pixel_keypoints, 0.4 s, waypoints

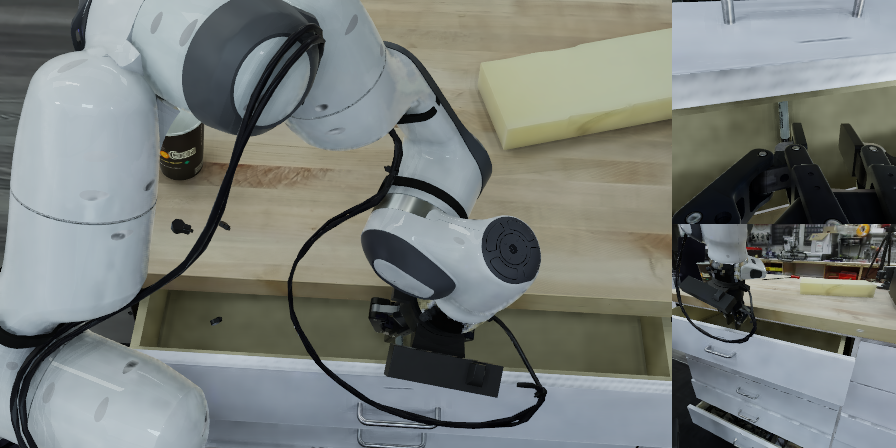R 86 145 1378, -24 35 91, -96 -22 -17, 30. Camera 1298, 0 -62 -79

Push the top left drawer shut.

R595683444572703450557699453
